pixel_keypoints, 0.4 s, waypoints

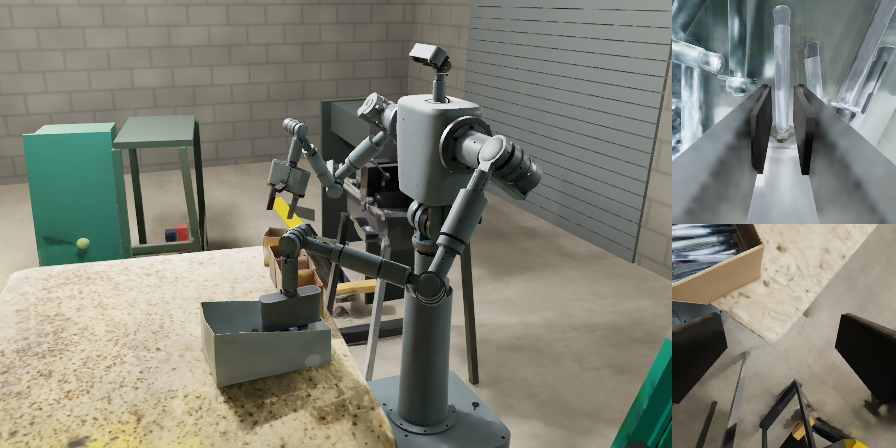R -206 -48 2289, -27 93 25, -82 -36 46, 88. L -115 337 1609, 0 94 34, 90 -14 41, 16. Camera 887, 0 -94 -34

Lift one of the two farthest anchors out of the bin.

R453436499456489499433474499 L455634501459695498453697502
